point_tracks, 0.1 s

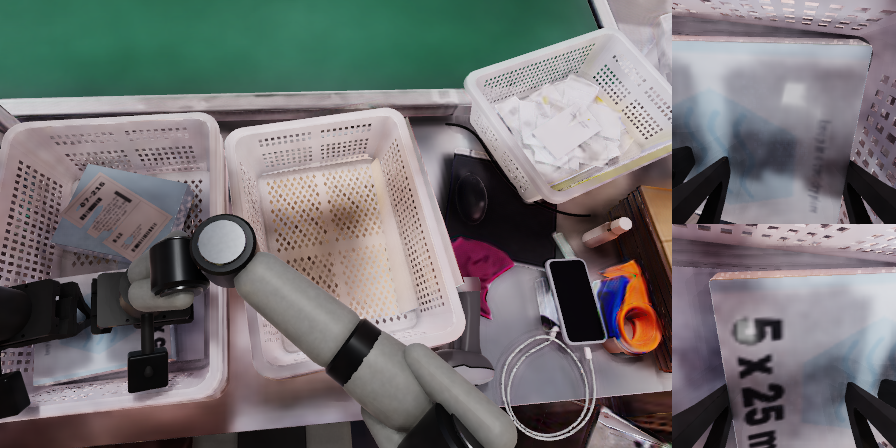R -273 125 560, -43 42 80, -88 1 -48, 70. L -370 134 534, 4 35 94, -98 21 -4, 69. Camera 726, 7 -34 -94
0: (146.7, 288.7, 0.464)
1: (176.3, 309.3, 0.581)
2: (105.6, 316.8, 0.538)
10: (-16.3, 310.9, 0.422)
11: (28.1, 330.8, 0.533)
12: (94.4, 316.5, 0.536)

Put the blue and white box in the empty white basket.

0: (141.5, 288.9, 0.458)
1: (170.3, 309.8, 0.575)
2: (98.6, 316.7, 0.530)
10: (-9.6, 310.3, 0.422)
11: (37.2, 330.2, 0.534)
12: (101.8, 315.7, 0.534)
